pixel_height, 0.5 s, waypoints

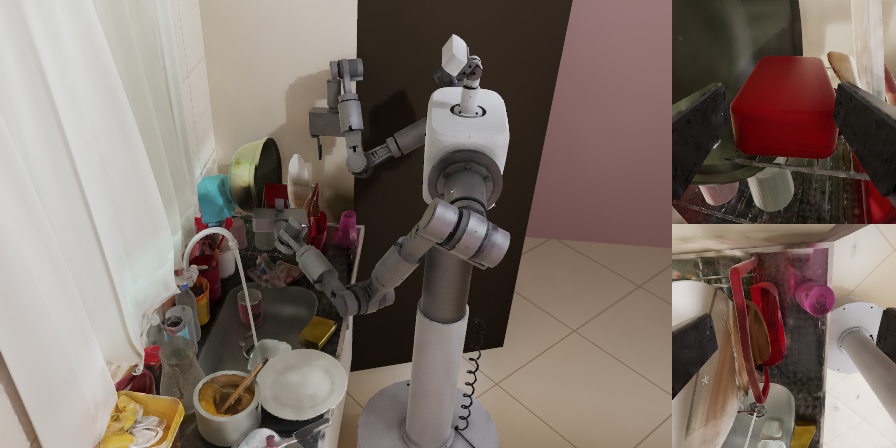R -4 1084 2002, 1 100 0, 99 -1 -16, 94. L -196 1158 1811, -16 17 97, 98 11 14, 59. Camera 1426, 0 56 83, 100 0 0

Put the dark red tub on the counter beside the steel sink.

L276197272502501500535
